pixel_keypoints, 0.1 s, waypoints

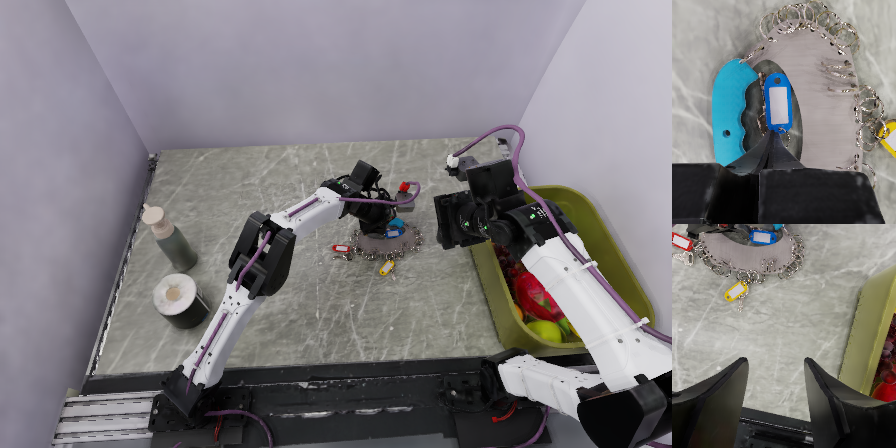R 234 18 769, -17 -7 98, 96 -23 15, 45. L 130 17 1031, 71 33 63, 10 83 -55, 0. Camera 881, -2 -57 -82

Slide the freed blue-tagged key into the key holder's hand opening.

R646523500597519499629508500 L513485489542514492540505493
